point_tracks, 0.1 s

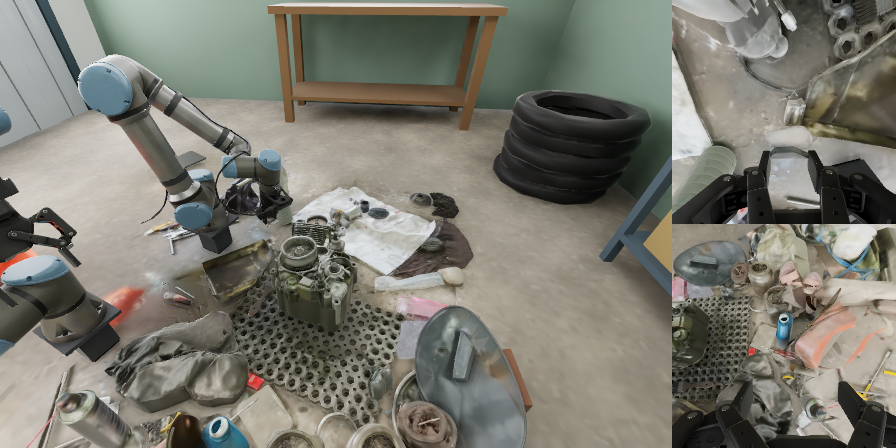R -459 98 493, 42 82 38, -45 56 -70, 87. L -272 -21 1263, -16 66 73, -71 44 -56, 42. Camera 926, 0 -79 -61
0: (-15.7, 223.4, 0.447)
1: (83.1, 263.5, 0.530)
2: (9.0, 310.4, 0.455)
10: (269.7, 197.6, 1.175)
11: (263.2, 222.2, 1.245)
12: (275.8, 215.6, 1.280)

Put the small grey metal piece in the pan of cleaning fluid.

10: (256.1, 212.2, 1.132)
11: (253.9, 232.8, 1.219)
12: (258.8, 230.4, 1.230)
